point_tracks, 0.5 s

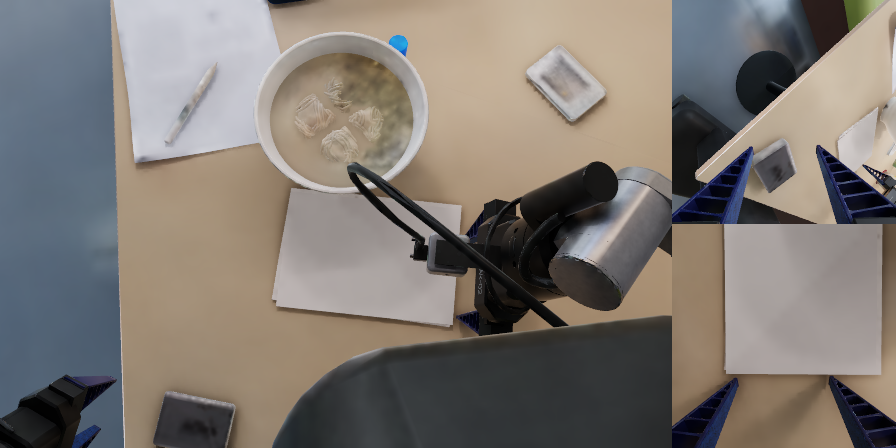R 158 67 884, -37 21 90, 9 -96 26, 93. L -259 199 784, 26 -20 94, 35 -89 -29, 65. Camera 885, 0 -26 -96
0: (523.2, 263.1, 0.776)
1: (461.7, 324.2, 0.869)
2: (465.9, 234.6, 0.899)
10: (24.8, 463.1, 0.671)
11: (108.8, 374.2, 0.772)
12: (88.8, 437.3, 0.797)

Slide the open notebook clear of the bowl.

0: (473.7, 275.5, 0.774)
1: (413.6, 335.2, 0.866)
2: (419.9, 244.4, 0.896)
10: (-27.3, 470.6, 0.689)
11: (69.2, 375.6, 0.768)
12: (59.5, 418.7, 0.807)
